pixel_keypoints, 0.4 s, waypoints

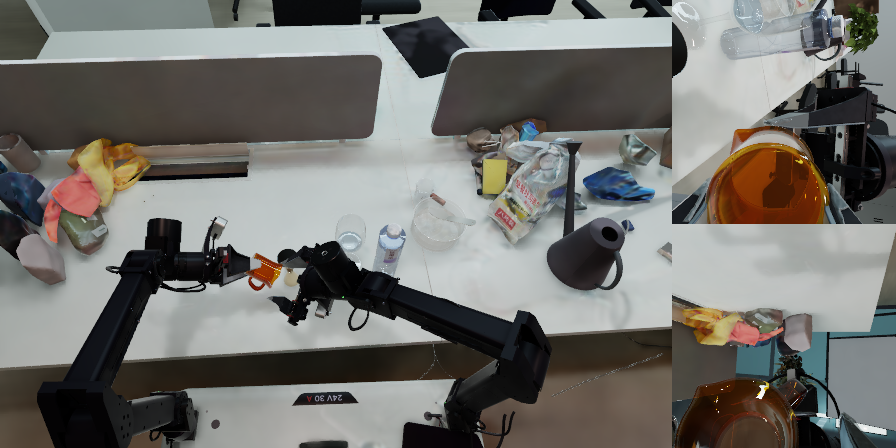R -122 121 836, -80 5 59, -30 83 -47, 76. L -175 91 828, 91 5 42, 40 -36 -84, 50. Camera 983, 1 -55 -84

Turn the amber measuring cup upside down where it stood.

R503578475466539479450607486 L354566506417563511411573495
